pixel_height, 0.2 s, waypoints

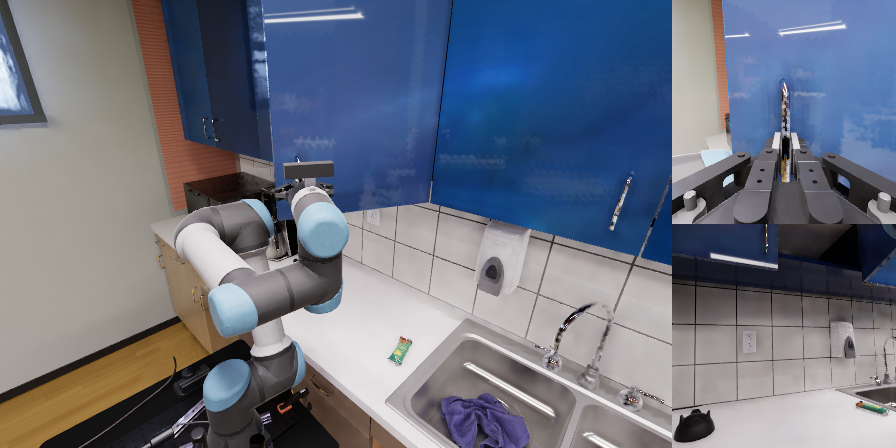R -82 206 732, -23 1 97, 97 -1 23, 7. Camera 872, 0 38 92, 100 0 0

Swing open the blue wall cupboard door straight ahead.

R307188667500500500493
